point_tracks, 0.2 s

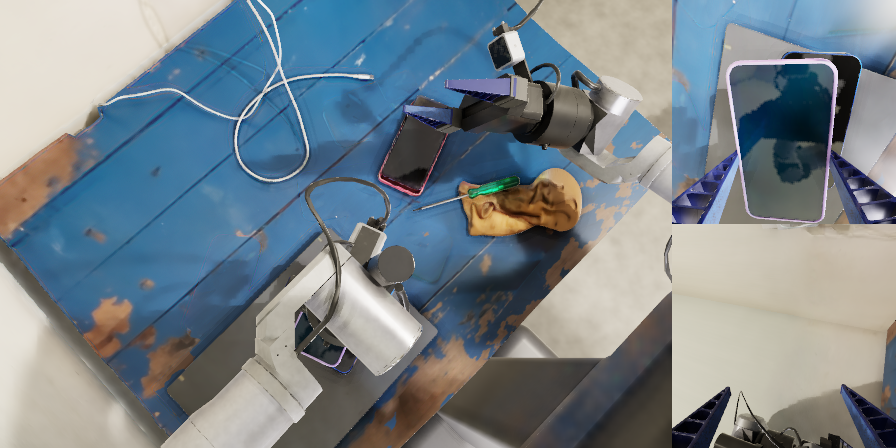R 121 -165 709, -92 -13 -36, -37 8 92, 102. L -3 122 800, -5 12 99, 90 43 -1, 82. Camera 907, 0 -23 -97
0: (504.2, 115.4, 0.752)
1: (456.4, 81.5, 0.652)
2: (405.9, 109.9, 0.766)
10: (338.1, 310.6, 0.681)
11: (365.4, 322.4, 0.800)
12: (302.4, 292.4, 0.801)

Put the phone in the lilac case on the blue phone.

0: (504.2, 115.5, 0.752)
1: (456.5, 81.4, 0.652)
2: (405.7, 110.0, 0.766)
10: (354.0, 319.3, 0.687)
11: (366.2, 324.0, 0.805)
12: (329.9, 303.9, 0.806)
